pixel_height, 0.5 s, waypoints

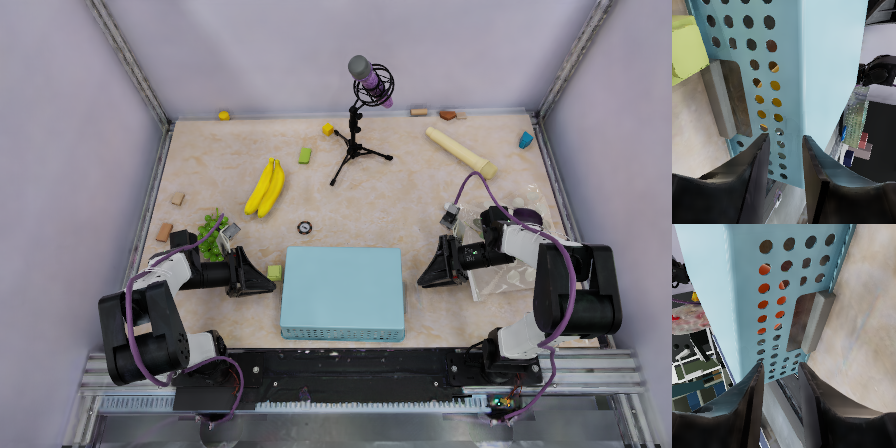R 178 892 343, -88 48 3, 48 87 10, 25. L -182 879 330, 88 41 24, 44 -90 -6, 25. Camera 964, -3 87 48, 100 3 0

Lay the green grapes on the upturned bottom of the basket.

R459267171491502503499 L234251145493500554529
